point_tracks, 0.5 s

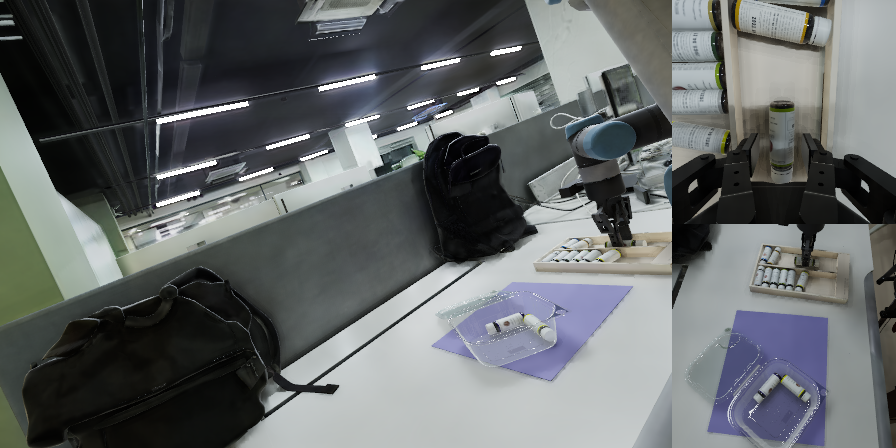R 702 31 817, 37 93 6, 83 -36 42, 38. Camera 384, -37 -93 -7
0: (605.5, 191.0, 0.809)
1: (615.2, 241.1, 0.805)
2: (626.4, 232.2, 0.829)

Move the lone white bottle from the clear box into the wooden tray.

0: (593.6, 156.8, 0.804)
1: (603.2, 207.0, 0.800)
2: (614.8, 199.0, 0.824)
